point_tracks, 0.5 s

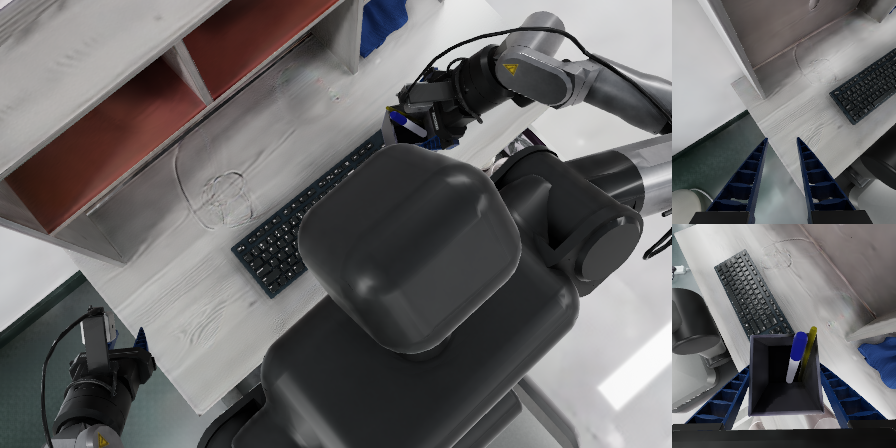R 143 -179 1130, -51 26 82, -21 -96 17, 80. L -344 185 1031, -7 -46 89, 99 -11 2, 38. Camera 1246, 0 -19 -98
0: (459.3, 97.4, 1.031)
1: (421.5, 151.3, 1.121)
2: (408.6, 99.8, 1.138)
10: (109.5, 385.7, 0.924)
11: (145.5, 333.9, 1.031)
12: (110.6, 337.9, 1.030)

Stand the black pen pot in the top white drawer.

0: (534.0, 120.3, 1.043)
1: (495.0, 167.6, 1.135)
2: (479.9, 139.7, 1.145)
10: (109.5, 385.7, 0.924)
11: (145.6, 333.9, 1.031)
12: (110.5, 337.9, 1.030)
